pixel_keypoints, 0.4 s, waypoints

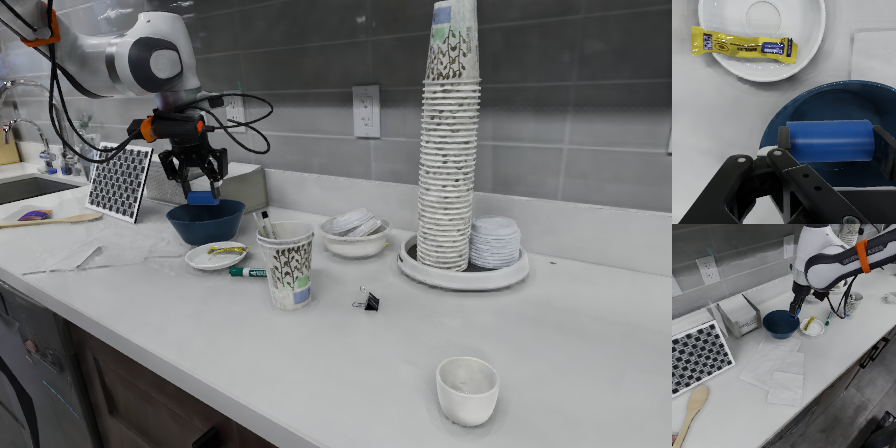R -283 -62 922, 9 90 43, -98 0 20, 60. Camera 349, -5 -94 -33

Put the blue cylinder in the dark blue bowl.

R363416608385486614368488601
